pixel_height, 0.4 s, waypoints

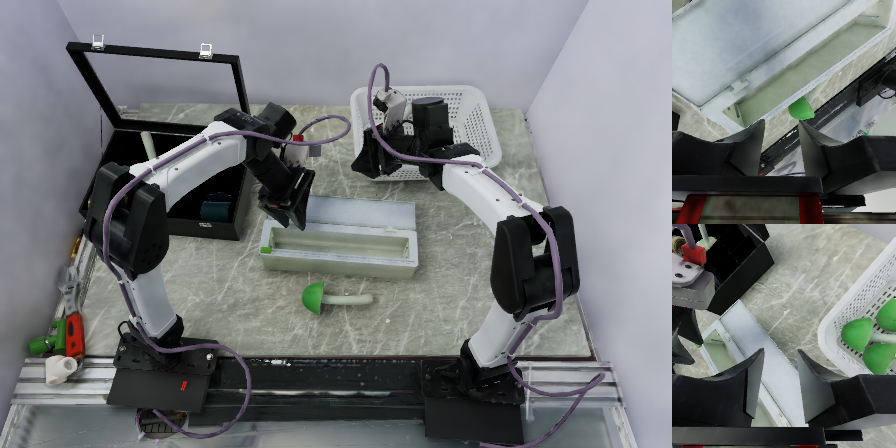R 75 752 587, -71 49 50, 67 28 68, 41. L -67 796 463, 46 88 -10, 78 -46 -42, 43. Camera 939, 2 87 50, 100 -2 0

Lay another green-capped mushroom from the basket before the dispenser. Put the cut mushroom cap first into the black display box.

R395126185473555519501 L321241151518550522501
